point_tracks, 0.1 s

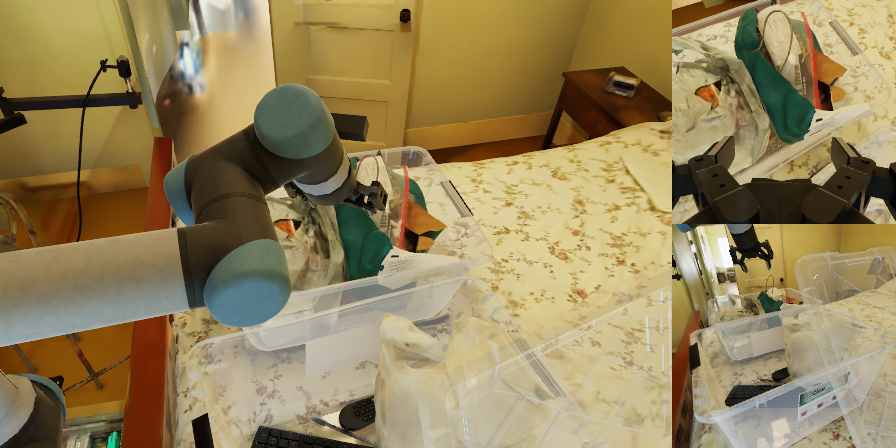R 11 -30 773, 20 27 94, 96 15 -24, 85. Camera 922, 0 -74 -67
0: (326.8, 177.6, 0.660)
1: (311.5, 200.5, 0.786)
2: (375.7, 209.6, 0.761)

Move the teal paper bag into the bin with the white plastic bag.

0: (329.0, 170.0, 0.676)
1: (314.2, 194.5, 0.801)
2: (378.1, 195.5, 0.778)
